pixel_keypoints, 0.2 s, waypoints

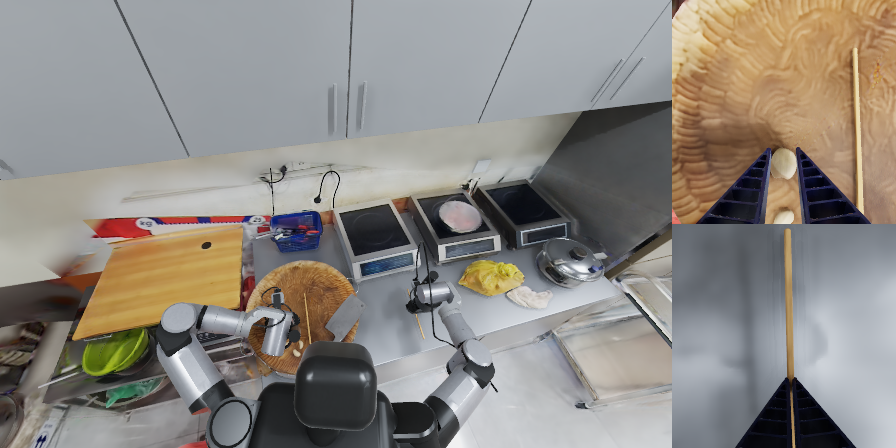R 365 403 1228, -4 49 87, 99 -9 9, 5. L -203 380 1067, -11 18 98, 98 -15 14, 25. Camera 1239, 1 -66 -75

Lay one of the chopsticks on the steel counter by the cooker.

R587628521577636520580636519 L456654501462643500454645502
